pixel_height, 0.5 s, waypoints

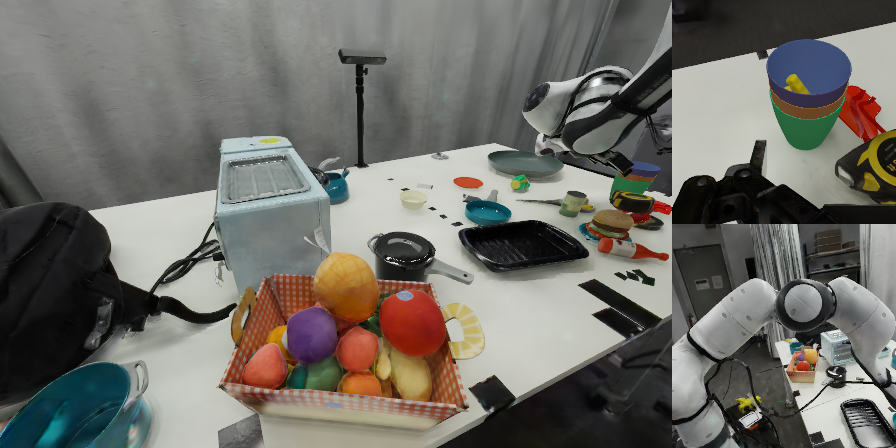R 748 285 717, 84 54 6, 6 2 -100, 88. Camera 403, -2 53 85, 100 3 0

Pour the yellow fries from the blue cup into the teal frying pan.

R615168114497499501500
